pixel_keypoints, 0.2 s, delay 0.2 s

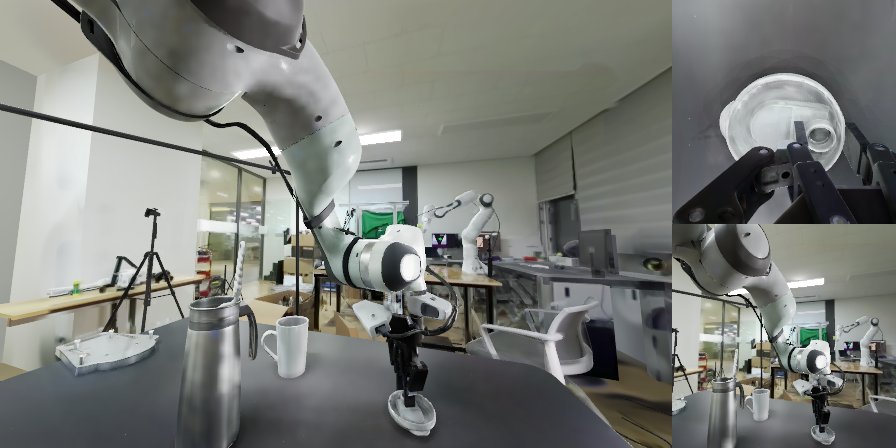R 144 351 441, -2 100 -9, -12 8 99, 29. Camera 343, 1 -100 8

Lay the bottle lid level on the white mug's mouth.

R568650504571743539567735474
